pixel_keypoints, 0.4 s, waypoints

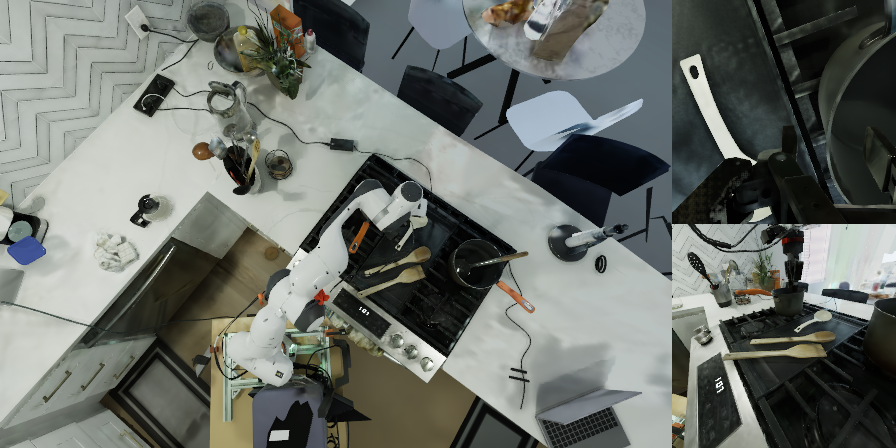R 224 -34 1370, -2 20 98, -54 -83 15, 43. Camera 1491, 0 -24 -97

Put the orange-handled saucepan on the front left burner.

R559479538557498536550483534
